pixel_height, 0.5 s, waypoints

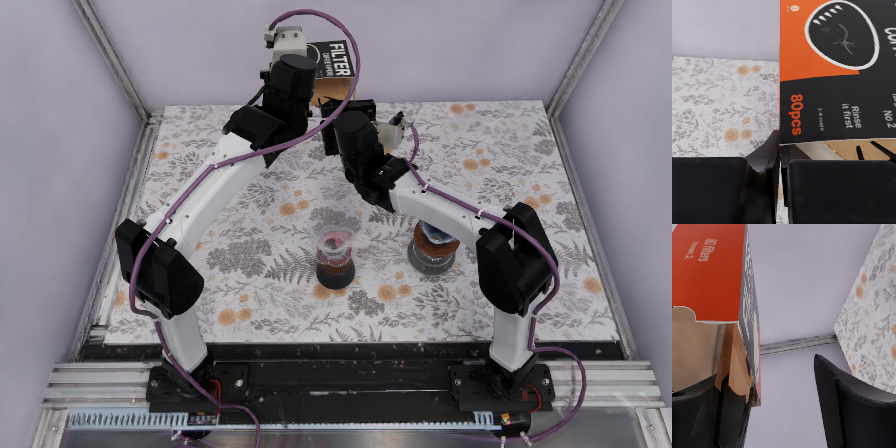R -31 665 654, -15 20 97, 4 98 -20, 54. L -106 620 657, -13 33 94, 99 6 11, 2. Camera 953, -1 86 51, 100 2 0

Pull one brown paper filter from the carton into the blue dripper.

R327107306501500502499 L287096330499500500498
